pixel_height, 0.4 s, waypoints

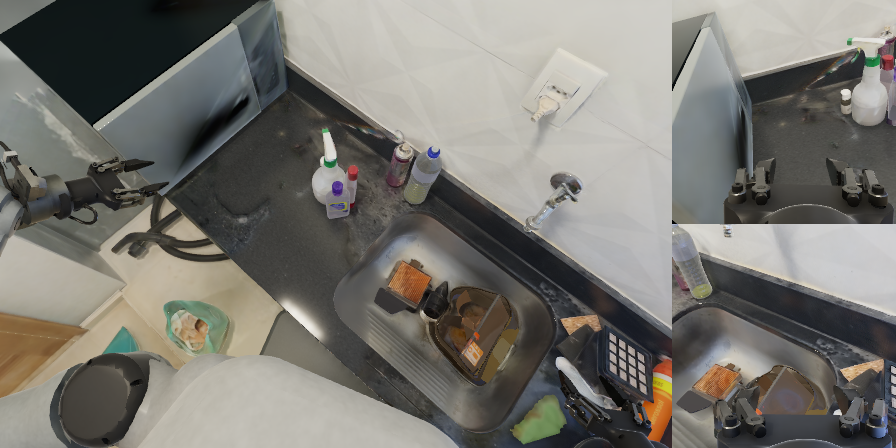R 453 739 -8, 3 69 72, 99 7 -12, 78. L -369 670 378, 56 59 59, 62 18 -76, 56. Camera 935, 0 93 37, 100 0 0

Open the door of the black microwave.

R581382187492506502494 L157162283506506507482
